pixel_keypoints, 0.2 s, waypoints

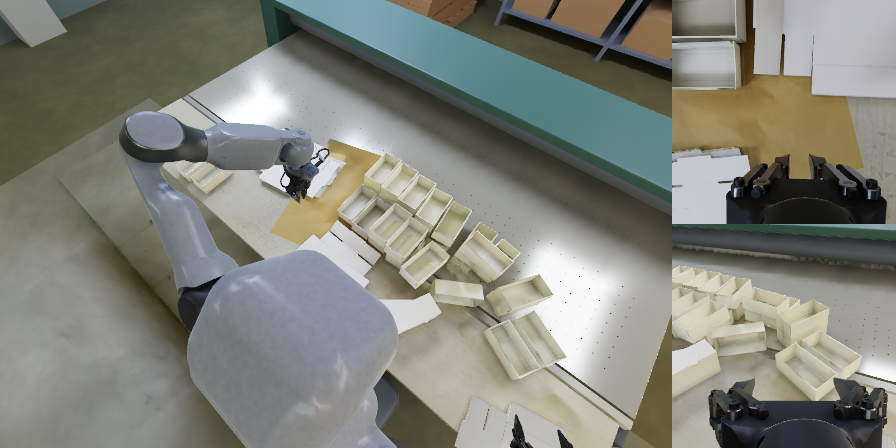R 442 441 705, 26 -38 89, 95 28 -16, 89. L -123 -86 1131, -2 43 90, -65 68 -34, 23. Camera 1092, 0 -52 -86

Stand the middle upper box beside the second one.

L481441481477476481488461485
